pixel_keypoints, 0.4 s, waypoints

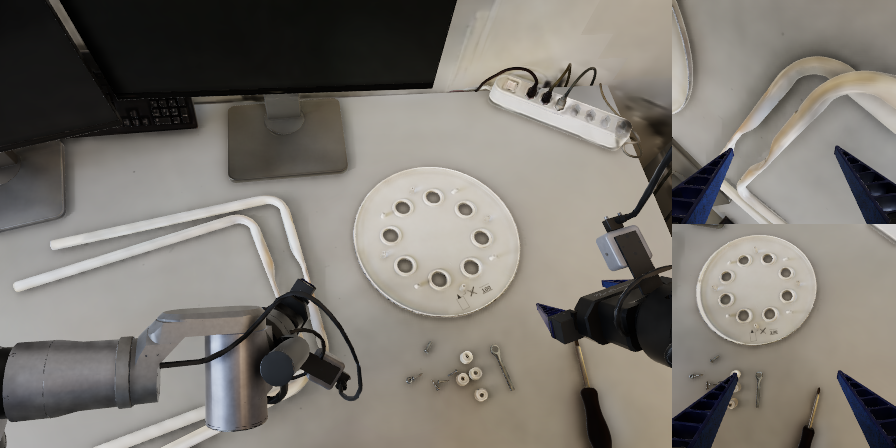R 332 99 671, -19 -11 98, 95 -29 15, 103. L -78 165 794, 14 9 99, -53 85 0, 103. Camera 838, 0 -46 -89

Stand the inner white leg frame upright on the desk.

L434674506422680513481616500
